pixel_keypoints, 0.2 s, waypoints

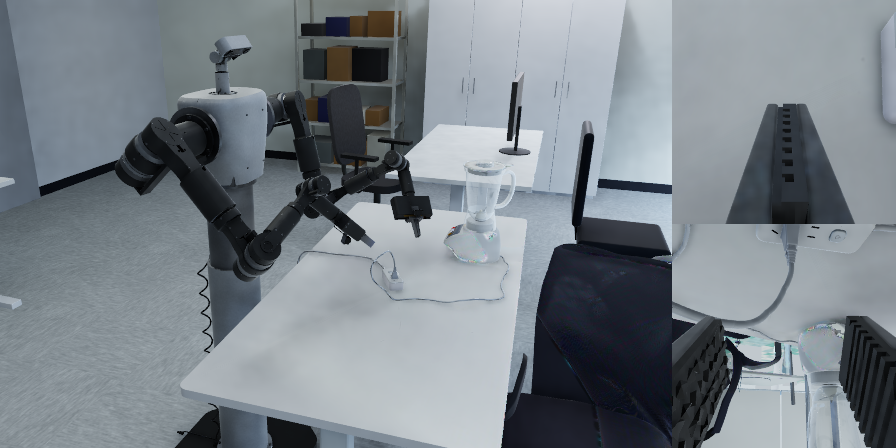R 101 52 1940, 69 53 49, -37 -32 87, 39. L 293 34 2163, 15 91 -39, -95 2 -32, 0. Camera 903, 0 -94 -34

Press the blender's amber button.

R507486498537522496527510500 L577462508586507512590507514
